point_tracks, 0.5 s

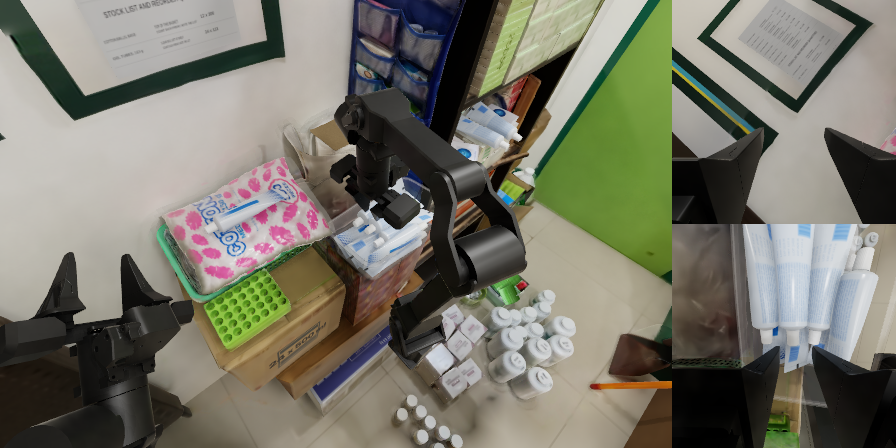R 74 -24 663, 8 56 82, 66 59 -47, 29. L -274 46 373, -31 -91 26, 42 11 90, 56. Camera 663, 0 -61 -79
0: (372.6, 171.6, 0.564)
1: (363.5, 205.4, 0.675)
2: (380.4, 219.2, 0.652)
10: (113.6, 371.0, 0.342)
11: (132.4, 263.9, 0.407)
12: (60.5, 264.1, 0.338)

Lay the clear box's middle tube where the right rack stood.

0: (365.2, 175.1, 0.559)
1: (359.3, 207.3, 0.671)
2: (375.9, 221.6, 0.647)
10: (113.5, 371.0, 0.342)
11: (132.2, 264.0, 0.407)
12: (60.8, 264.1, 0.339)
